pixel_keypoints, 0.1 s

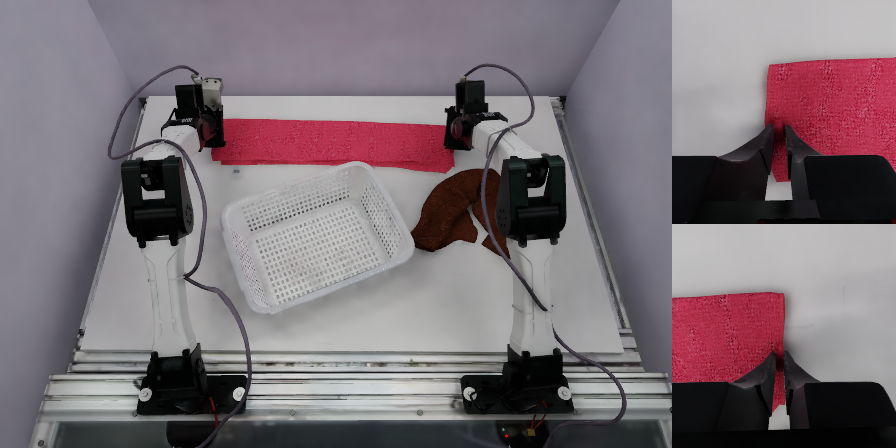R 297 -204 1194, 6 -18 98, 99 9 -5, 9. L -304 -220 1206, 5 -28 96, 100 5 -4, 9. Camera 953, 0 -50 -87

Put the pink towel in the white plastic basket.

R632357454616359459624360459 L365361461384356465377356465
